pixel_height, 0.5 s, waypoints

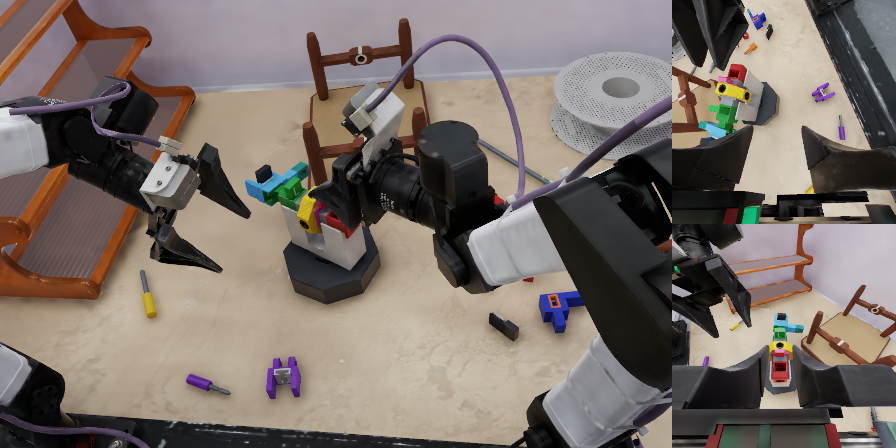R -89 513 553, -79 2 61, 61 -1 79, 36. L -223 549 510, 80 55 -24, -42 23 -88, 77. Camera 701, -12 73 68, 99 16 0

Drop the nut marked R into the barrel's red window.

R367150189490511463506 L229237152500500500501
